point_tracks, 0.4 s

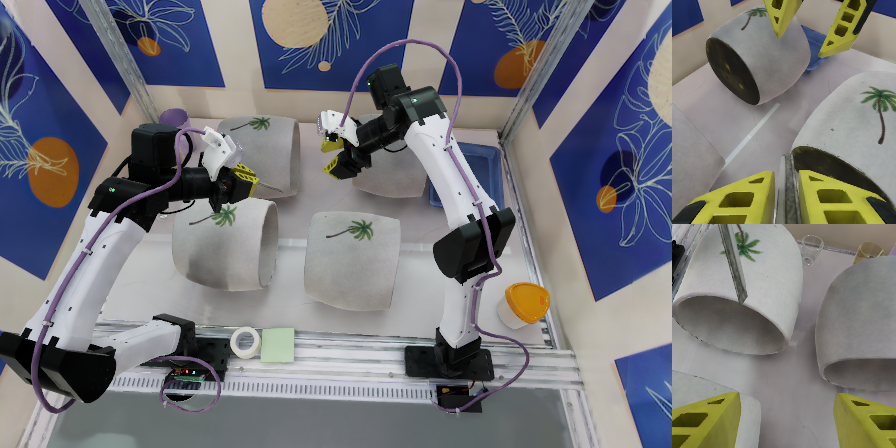R -20 -135 785, -80 30 52, -9 -92 39, 46. L -164 -88 735, 77 -14 62, 52 71 -48, 10. Camera 930, 1 -51 -86
0: (375.4, 135.4, 0.722)
1: (327.9, 173.2, 0.772)
2: (325.4, 146.6, 0.798)
10: (190.7, 184.1, 0.660)
11: (255.6, 184.5, 0.728)
12: (249.2, 174.4, 0.743)

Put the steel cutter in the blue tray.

0: (378.1, 144.1, 0.722)
1: (330.5, 185.7, 0.753)
2: (324.7, 161.2, 0.785)
10: (208.3, 178.3, 0.683)
11: (272.8, 183.8, 0.733)
12: (270.7, 176.2, 0.743)
